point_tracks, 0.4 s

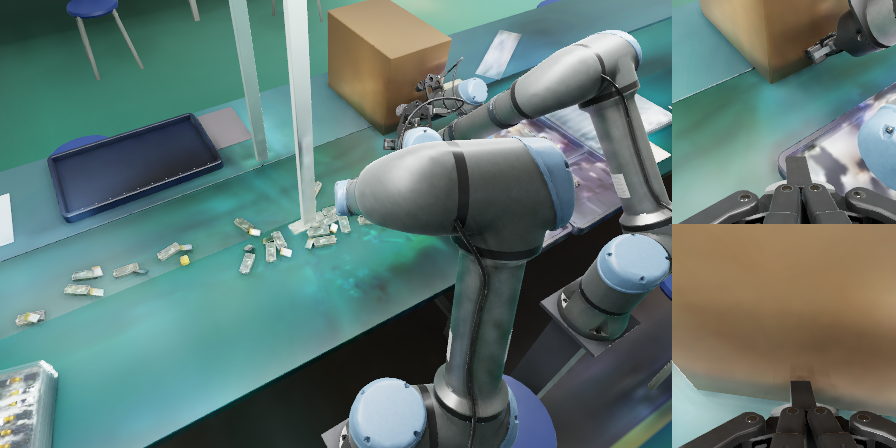R 248 -360 1525, -46 4 89, 77 -48 42, 0. L 183 -211 1188, 3 -19 98, 100 3 -2, 0. Camera 956, 0 -65 -76
0: (431.9, 109.0, 1.419)
1: (406.8, 119.5, 1.521)
2: (411.0, 117.2, 1.529)
10: (411.3, 145.5, 1.070)
11: (408.9, 144.6, 1.188)
12: (401.2, 144.4, 1.188)

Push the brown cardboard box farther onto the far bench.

0: (430.2, 105.3, 1.420)
1: (405.3, 116.0, 1.523)
2: (409.4, 113.7, 1.531)
10: (411.3, 145.5, 1.070)
11: (408.9, 144.6, 1.188)
12: (401.2, 144.3, 1.188)
